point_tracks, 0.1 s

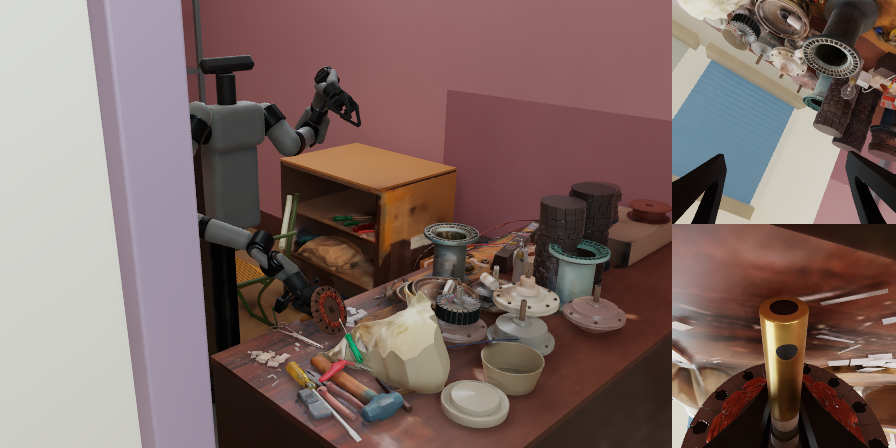R -42 247 1754, 60 80 -8, 50 -29 82, 15. L 52 -319 1995, 52 78 -34, 40 13 91, 75. Camera 871, 0 -94 -34
0: (293.9, 280.0, 1.763)
1: (317.0, 318.5, 1.740)
2: (323.8, 313.2, 1.768)
10: (332.7, 91.9, 2.036)
11: (358.7, 124.1, 2.038)
12: (347.1, 115.5, 1.952)

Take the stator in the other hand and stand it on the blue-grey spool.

0: (294.2, 268.3, 1.758)
1: (321.8, 303.4, 1.738)
2: (325.5, 300.3, 1.754)
10: (332.7, 98.2, 2.000)
11: (355.8, 130.4, 1.990)
12: (349.1, 126.8, 1.941)
